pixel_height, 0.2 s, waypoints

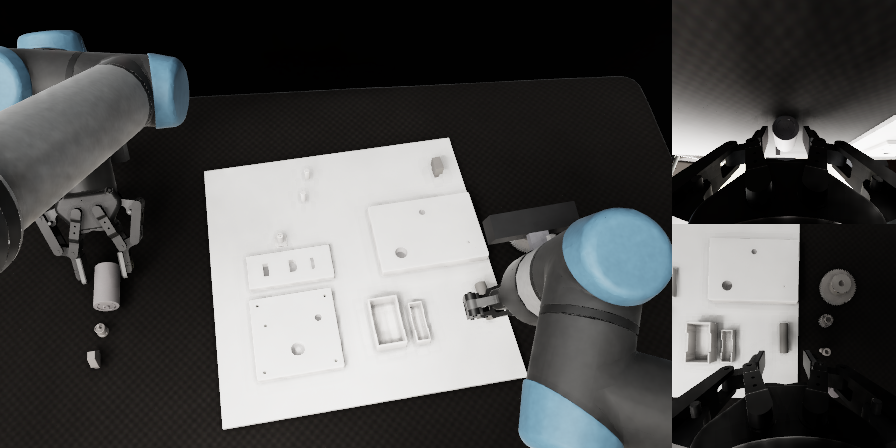R 202 690 285, -5 97 25, 98 0 19, 49. L -314 732 356, 12 70 -70, 99 0 17, 44. Camera 760, 0 87 50, 100 0 0

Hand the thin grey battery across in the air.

R503304071500500500499 L102255042500500500501
